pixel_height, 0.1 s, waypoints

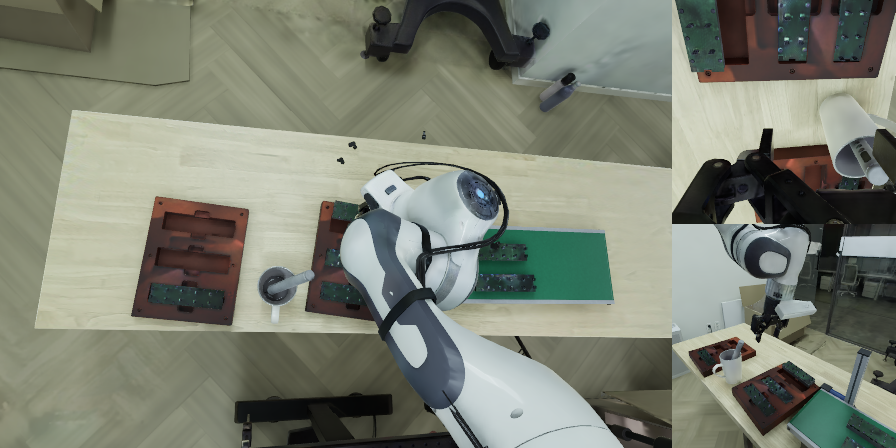R 172 778 122, -26 96 -5, -13 -9 -99, 76. Camera 1004, 18 96 20, 98 -18 0

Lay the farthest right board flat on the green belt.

R359233203502501493501
